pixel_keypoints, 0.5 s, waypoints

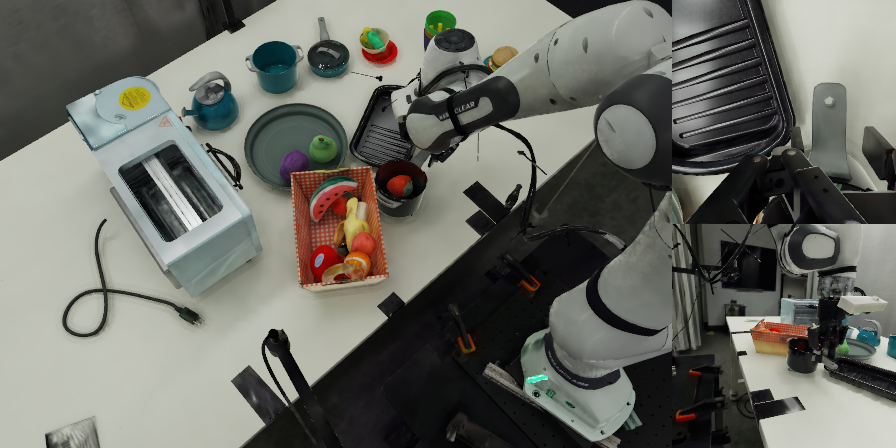R 196 -155 1176, -1 46 89, 80 54 -27, 49. Camera 1059, -1 -45 -89

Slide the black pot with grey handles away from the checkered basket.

R593355515572390515600415513
